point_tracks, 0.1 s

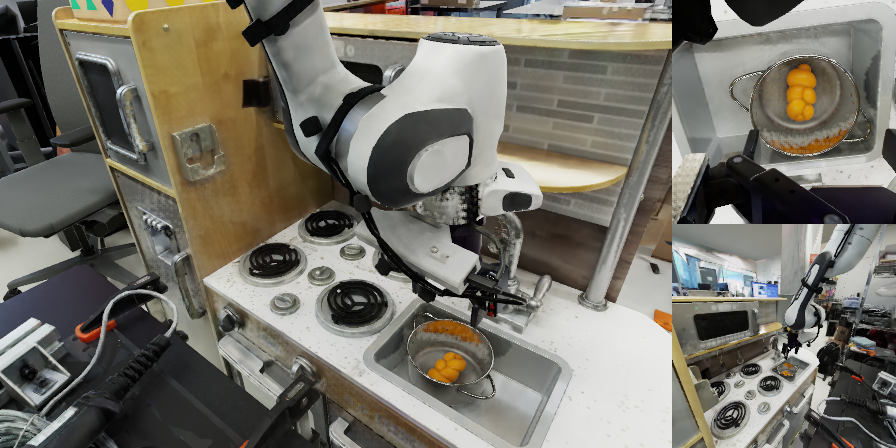R 148 112 571, 10 81 58, -69 -36 63, 89. Camera 572, -5 -85 -53
0: (450.0, 237.1, 0.502)
1: (481.8, 327.5, 0.537)
2: (413.0, 288.6, 0.605)

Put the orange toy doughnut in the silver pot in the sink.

0: (451.6, 236.7, 0.502)
1: (483.1, 327.4, 0.537)
2: (414.7, 288.5, 0.605)
